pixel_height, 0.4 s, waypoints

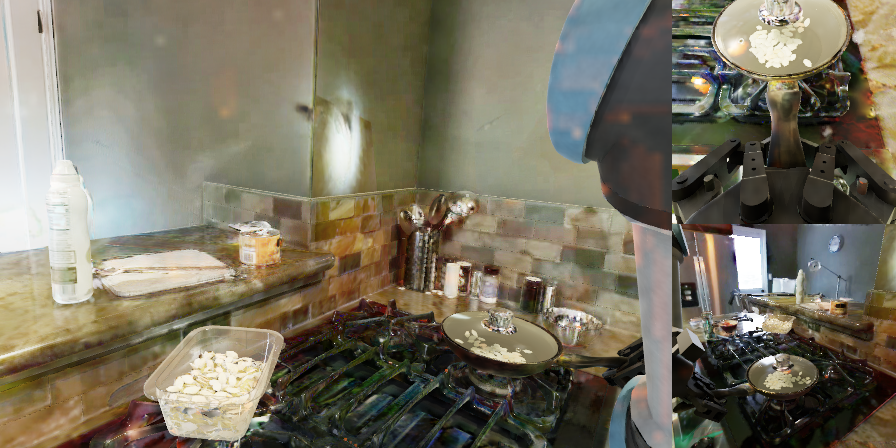R 443 329 573, -48 79 38, 62 0 78, 1. Camera 412, 1 18 98, 100 -5 0

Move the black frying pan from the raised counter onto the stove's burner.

R612378082499499500540
